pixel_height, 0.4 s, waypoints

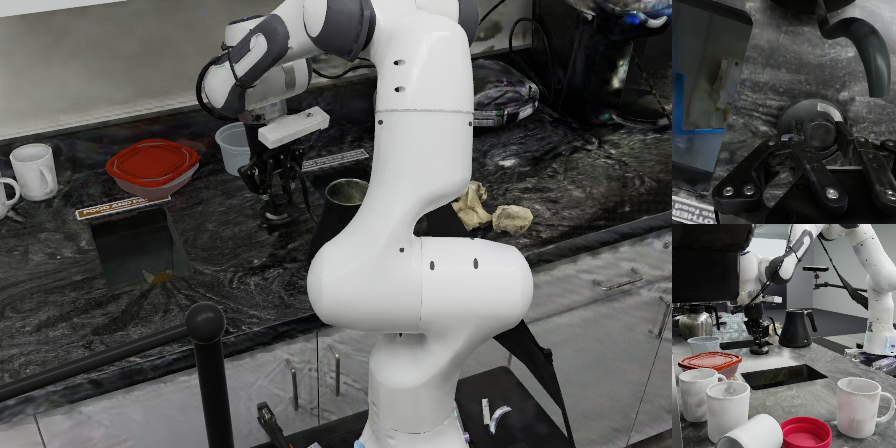R -110 824 1245, 13 98 -16, -76 0 -65, 38. Camera 864, 0 58 82, 100 0 0

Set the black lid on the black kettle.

R239205067503500503462
